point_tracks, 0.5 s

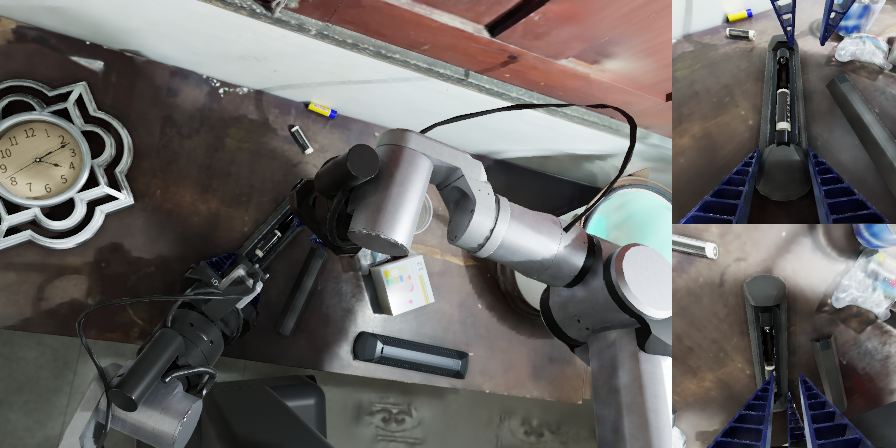R -44 10 822, -34 10 94, 70 69 18, 27. L -140 66 850, 34 -54 77, 70 69 18, 50. Camera 866, 33 -9 -94
0: (333.3, 222.0, 0.709)
1: (296.0, 219.7, 0.818)
2: (317.9, 240.9, 0.826)
10: (206.4, 317.3, 0.757)
11: (262.5, 280.9, 0.856)
12: (230.2, 250.6, 0.844)

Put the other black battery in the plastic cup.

0: (298.7, 233.5, 0.712)
1: (266.1, 229.1, 0.820)
2: (288.3, 250.1, 0.829)
10: (205.6, 317.7, 0.758)
11: (252.1, 272.7, 0.854)
12: (238.9, 260.3, 0.849)
